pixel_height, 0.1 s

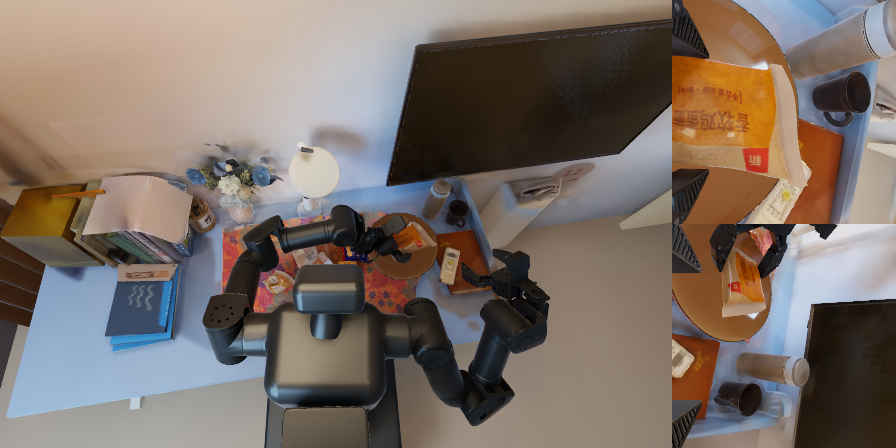R 428 1006 425, -30 58 76, 93 -2 38, 108. L 241 1175 548, 57 76 33, 44 6 -90, 98. Camera 1282, -1 88 47, 100 1 0

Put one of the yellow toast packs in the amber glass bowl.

L402245096500500500497
